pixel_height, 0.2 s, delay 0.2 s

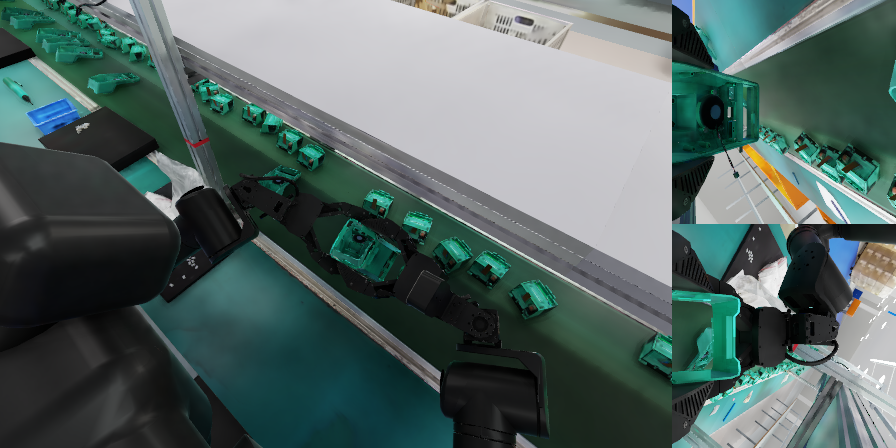R 30 514 361, -72 20 66, 51 -49 71, 79. L 61 556 368, 86 37 -35, 51 -49 71, 80. Camera 764, 0 78 62, 100 0 0

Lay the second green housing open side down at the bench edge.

R352244251500500500458 L368253208500500500528
